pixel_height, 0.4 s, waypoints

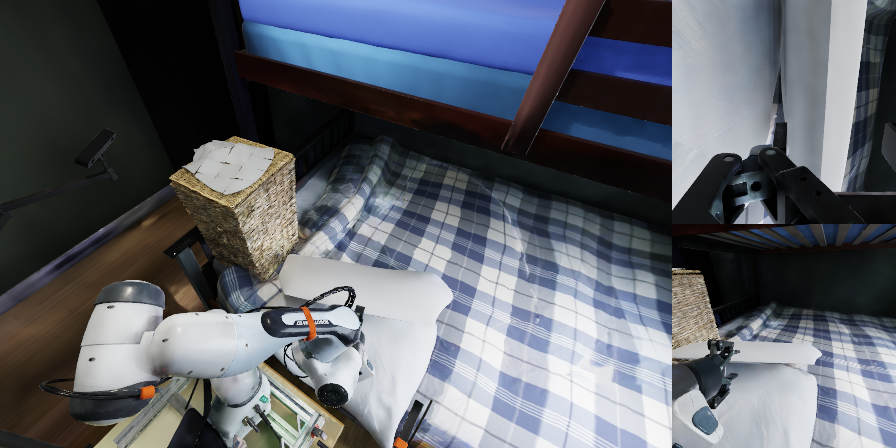R 73 935 480, 22 54 81, 19 -84 50, 65. Camera 1258, 0 72 69, 100 0 0

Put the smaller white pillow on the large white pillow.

R362310291497500500499
